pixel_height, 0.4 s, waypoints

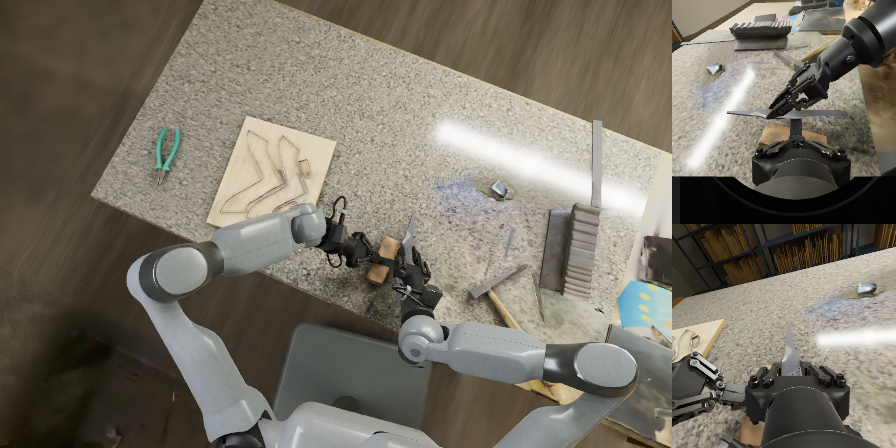R 188 1327 271, 0 62 79, 94 27 -21, 33. L 122 1333 237, 70 70 -14, -21 1 -98, 0. Camera 1372, 0 97 24, 100 0 0

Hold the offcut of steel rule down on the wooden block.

R404263040496498500467 L381262036499500501500
